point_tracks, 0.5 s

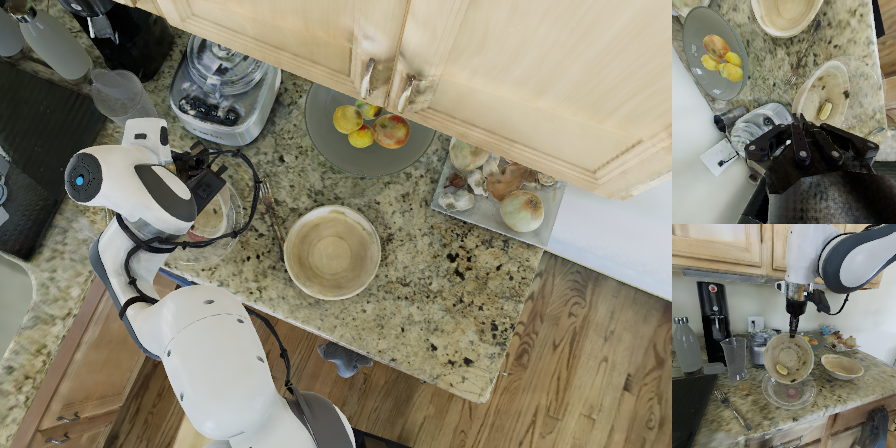R -256 -104 1130, 26 -12 96, -68 68 27, 7. Camera 1317, 1 -20 -98
0: (168.7, 171.7, 1.015)
1: (206.3, 164.4, 1.127)
2: (197.5, 174.5, 1.134)

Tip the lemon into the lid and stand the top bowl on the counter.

0: (134.9, 211.8, 1.047)
1: (187.5, 184.8, 1.126)
2: (184.4, 191.3, 1.140)
